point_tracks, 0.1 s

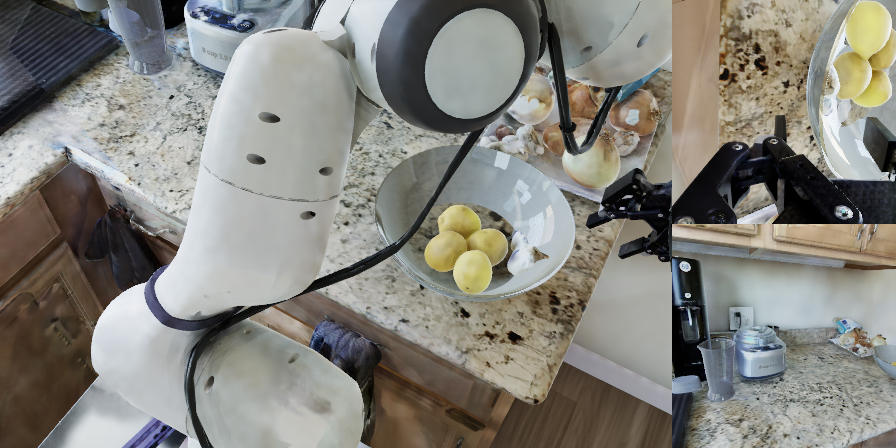R 368 16 876, -49 34 80, -75 -63 -19, 60. Camera 846, 0 -62 -78
0: (692.6, 203.3, 0.780)
1: (629.2, 254.4, 0.884)
2: (589.3, 216.9, 0.868)

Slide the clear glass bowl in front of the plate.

0: (693.1, 203.0, 0.776)
1: (629.5, 253.7, 0.881)
2: (589.6, 216.1, 0.865)
